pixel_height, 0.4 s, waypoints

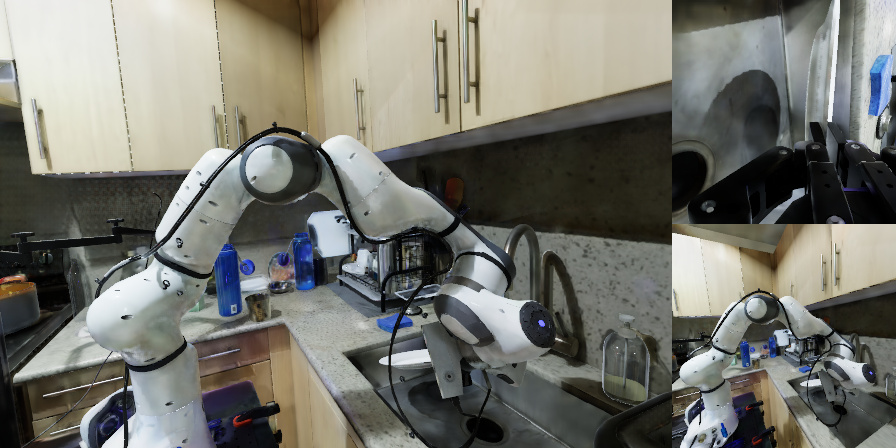R 225 429 743, -21 59 78, -13 -81 57, 5. Camera 632, -1 11 99, 100 6 0

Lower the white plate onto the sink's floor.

R449405088495497497496
